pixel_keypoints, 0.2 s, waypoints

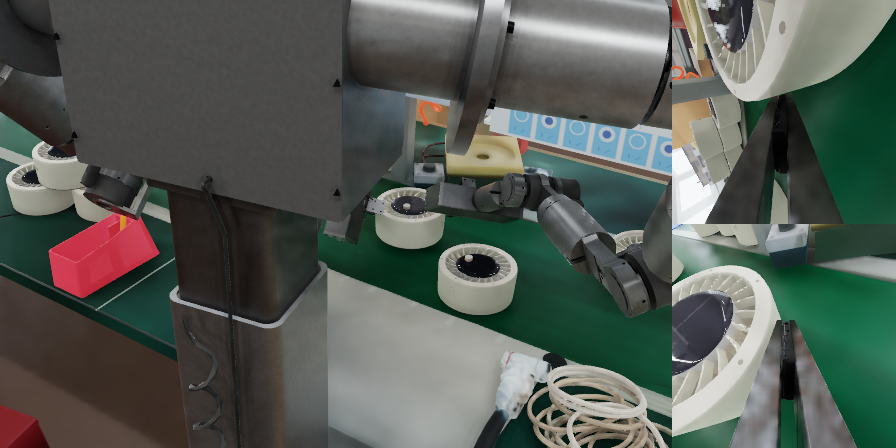R 231 -25 1644, -21 11 97, 97 15 20, 0. L 68 -28 1655, 30 18 94, -27 96 -9, 0. Base. Camera 887, 0 -86 -51

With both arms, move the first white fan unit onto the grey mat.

R634469494607479495616482495 L514460493529486494531472494 B500500500
